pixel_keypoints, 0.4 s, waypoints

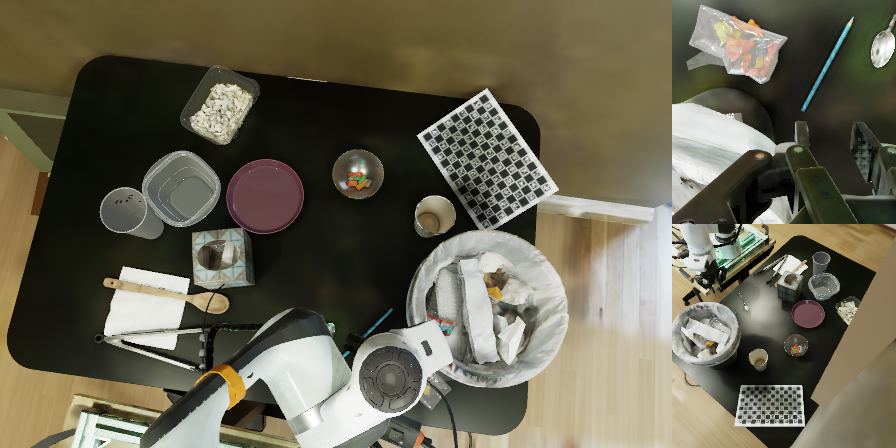R 84 226 873, 7 17 98, -92 -37 13, 33. Camera 1188, 0 -22 -98

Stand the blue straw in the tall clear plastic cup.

R504729684522726660502695662
